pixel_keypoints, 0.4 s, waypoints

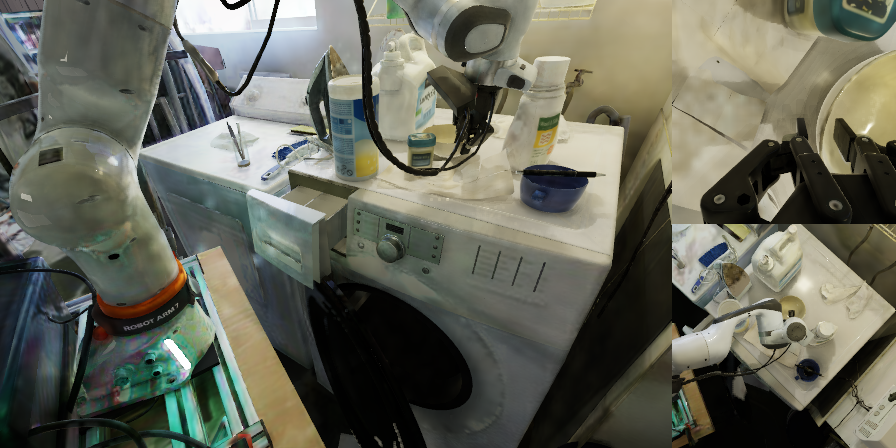R 303 -187 781, 1 64 77, -22 -74 63, 28. Camera 354, -8 -82 -57

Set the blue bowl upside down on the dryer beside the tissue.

R641313498629391501621376495
